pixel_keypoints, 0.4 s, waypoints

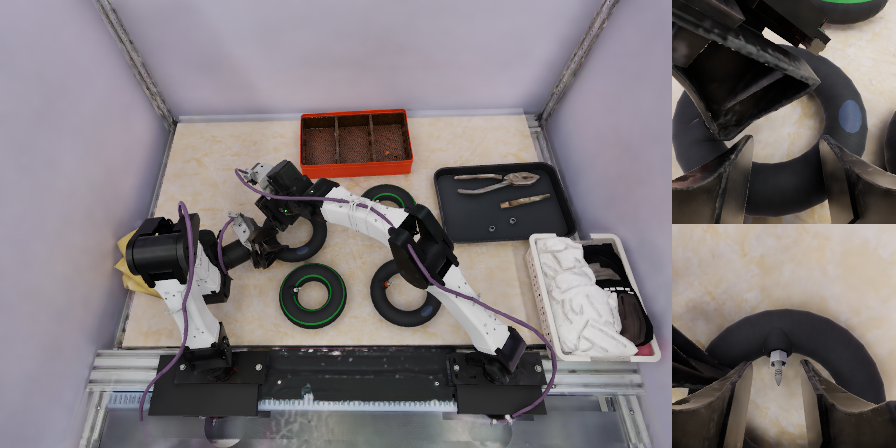R -152 -17 1062, -58 6 81, 54 -71 45, 36. L -146 39 1043, 83 -45 35, 56 70 -44, 50. Camera 979, -4 -48 -88

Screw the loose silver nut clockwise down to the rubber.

R464485510437502513447481507 L402564507451547511439522513
